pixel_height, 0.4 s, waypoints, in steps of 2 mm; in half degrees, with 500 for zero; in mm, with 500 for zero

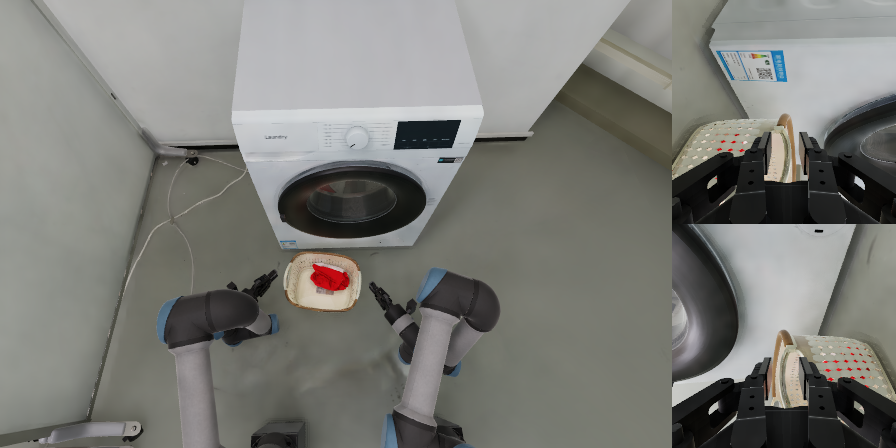R 146 1297 312, -56 17 81, 11 98 -14, 25. L -249 1297 360, 65 18 74, 12 -98 13, 26. Camera 1468, 0 91 41, 100 0 0

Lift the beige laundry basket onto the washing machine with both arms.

R359282083500500500500 L288274083500500500499
